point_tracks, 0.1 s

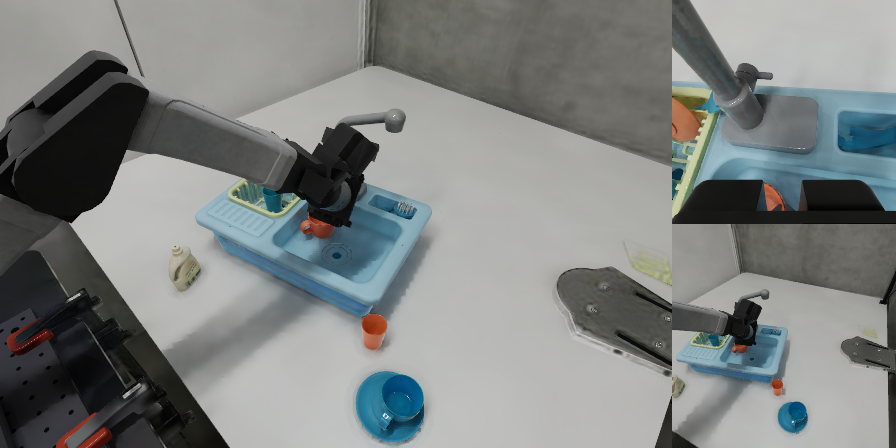R -2 -7 718, 17 1 99, 92 35 -16, 2. Camera 568, 0 -73 -68
0: (321.7, 218.6, 0.600)
1: (329.4, 218.2, 0.720)
2: (340.0, 222.2, 0.716)

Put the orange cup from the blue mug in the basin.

0: (324.4, 217.7, 0.603)
1: (332.1, 217.1, 0.722)
2: (341.7, 220.6, 0.719)
